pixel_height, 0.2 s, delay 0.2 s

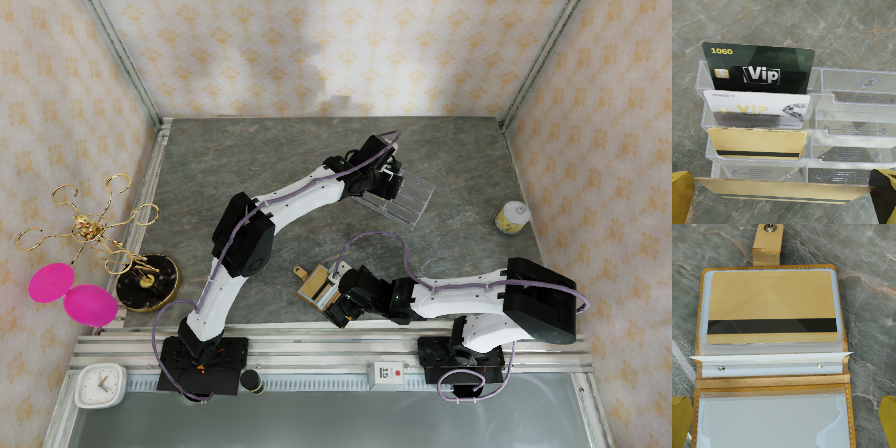R 32 923 326, -47 79 39, 62 -1 78, 93. L 131 820 609, 39 73 56, 86 -6 -51, 84. Camera 960, 2 87 49, 100 -2 0

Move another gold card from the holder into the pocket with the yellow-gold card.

R333289048503497507501 L377166144512498500490
